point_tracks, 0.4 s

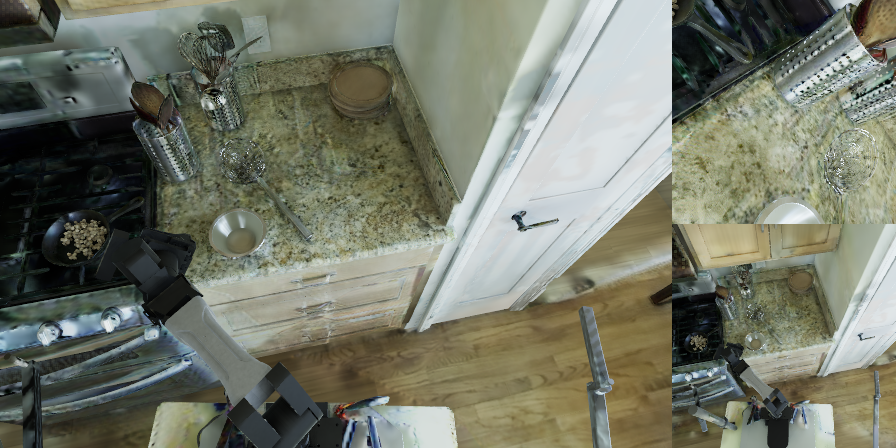R -321 46 900, -32 -46 83, 49 -83 -27, 41. Camera 966, 0 -52 -86
0: (185.3, 277.8, 0.800)
1: (177.9, 257.4, 0.908)
2: (189.3, 233.7, 0.891)

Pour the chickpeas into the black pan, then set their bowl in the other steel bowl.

0: (186.7, 281.1, 0.792)
1: (181.6, 262.2, 0.902)
2: (193.2, 238.0, 0.887)
